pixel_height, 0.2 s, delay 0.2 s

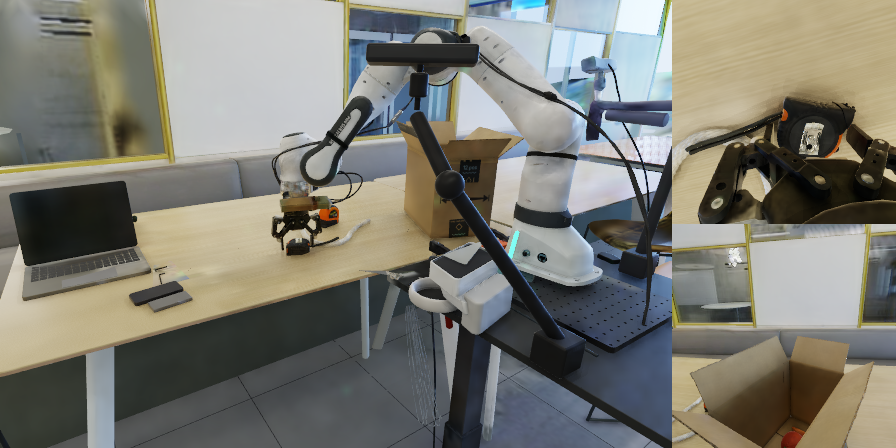R -117 487 1182, 1 100 -3, -96 0 -27, 84. Camera 496, 0 33 95, 100 0 0

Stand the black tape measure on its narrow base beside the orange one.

R297248011463489487500
